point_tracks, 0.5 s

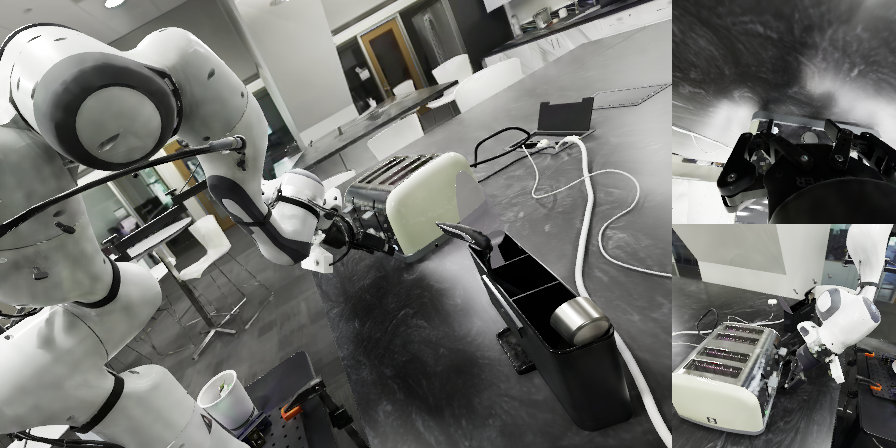R 116 67 882, 85 37 37, -41 3 91, 88. Camera 407, -47 -83 -30
0: (341.9, 234.0, 0.838)
1: (396.3, 252.8, 0.832)
2: (372.9, 251.1, 0.931)

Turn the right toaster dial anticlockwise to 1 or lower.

0: (334.5, 231.4, 0.821)
1: (380.2, 253.0, 0.858)
2: (365.0, 243.3, 0.914)
